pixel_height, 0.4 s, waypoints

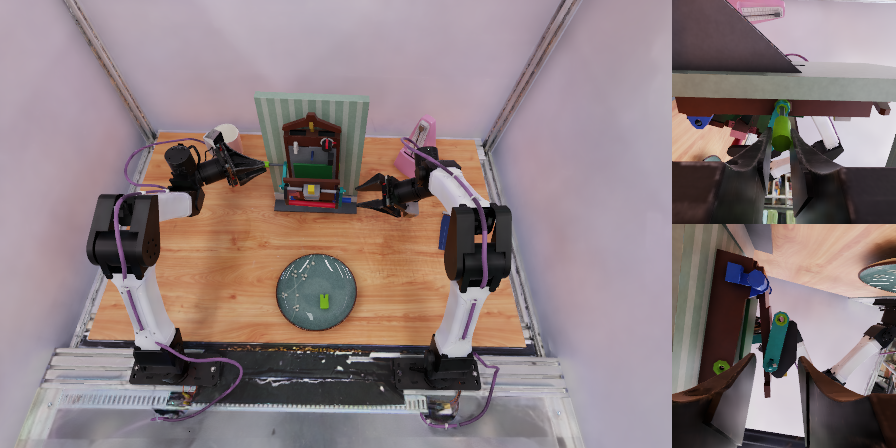R 86 763 526, -79 60 12, 2 22 -97, 39. L -180 716 590, 88 1 47, 1 -100 1, 16. Camera 917, 2 86 50, 100 -2 0

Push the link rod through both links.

R358195154476503517501 L260165200500500500484
